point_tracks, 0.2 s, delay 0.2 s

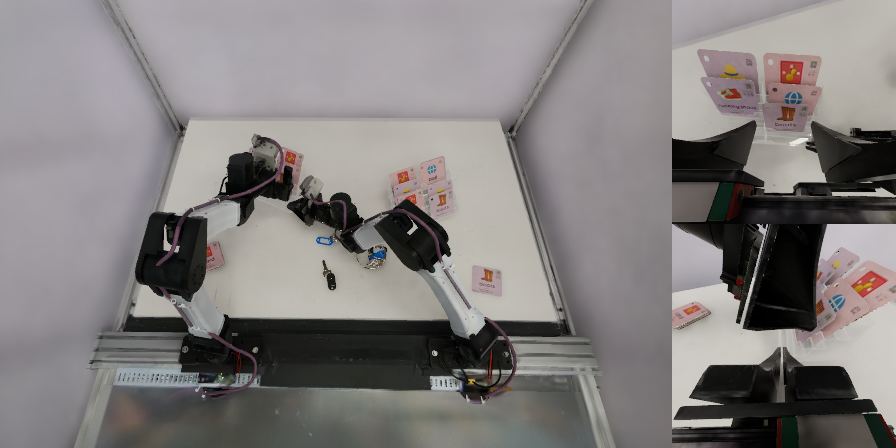R -133 -55 1076, -88 -37 29, 47 -77 43, 0. L -173 -129 1059, 35 -47 81, 92 33 -20, 90. Camera 941, -1 -50 -87
0: (326.6, 220.3, 1.041)
1: (289.1, 207.7, 1.071)
2: (292.7, 202.6, 1.080)
10: (254.2, 196.3, 0.961)
11: (293.2, 185.3, 1.048)
12: (259.4, 173.7, 1.070)

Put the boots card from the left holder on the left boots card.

0: (326.5, 223.4, 1.049)
1: (289.4, 212.2, 1.083)
2: (292.9, 207.1, 1.092)
10: (258.2, 190.1, 0.963)
11: (298.3, 177.0, 1.040)
12: (264.8, 163.6, 1.063)
